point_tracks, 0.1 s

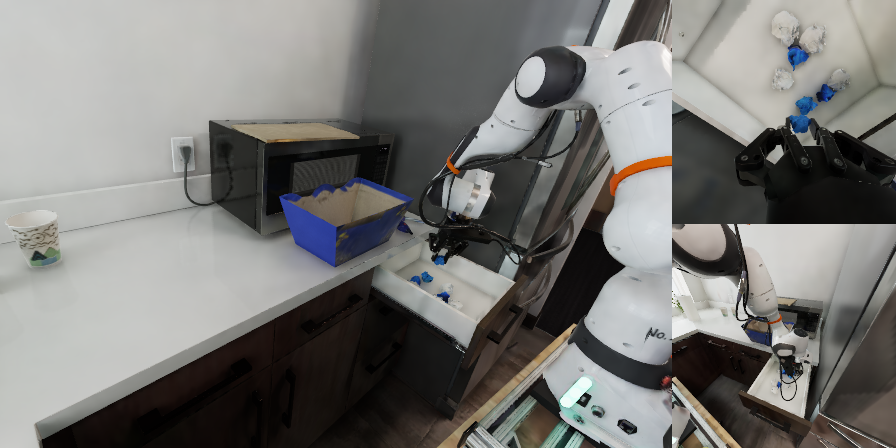R 367 124 1151, -21 84 49, -98 -18 -10, 39. Camera 496, 13 -90 -43
0: (452.9, 230.6, 1.092)
1: (447.8, 260.4, 1.154)
2: (432.0, 257.6, 1.148)

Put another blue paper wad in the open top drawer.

0: (445.8, 241.9, 1.134)
1: (436.0, 268.9, 1.195)
2: (429.5, 267.7, 1.192)
